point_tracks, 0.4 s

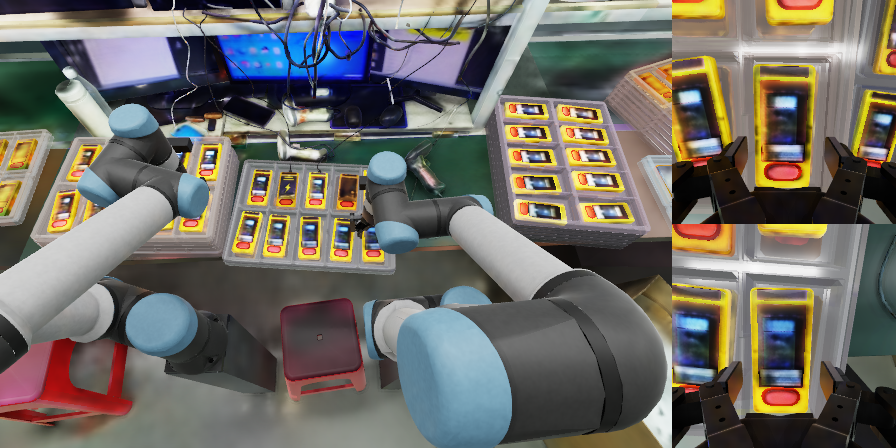R 103 25 955, 0 47 88, 100 -1 0, 63. L -382 -58 922, 1 47 88, 100 -1 -1, 63. Camera 925, 0 -48 -88
0: (378.7, 210.9, 0.849)
1: (358.8, 233.6, 0.955)
2: (389.6, 233.3, 0.955)
10: (169.2, 173.9, 0.817)
11: (204.8, 201.3, 0.922)
12: (173.0, 201.8, 0.922)

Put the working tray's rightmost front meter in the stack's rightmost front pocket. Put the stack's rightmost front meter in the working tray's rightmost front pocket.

0: (378.2, 211.7, 0.855)
1: (358.6, 234.3, 0.960)
2: (389.3, 234.1, 0.960)
10: (169.9, 175.5, 0.823)
11: (204.8, 203.0, 0.928)
12: (173.2, 203.0, 0.928)
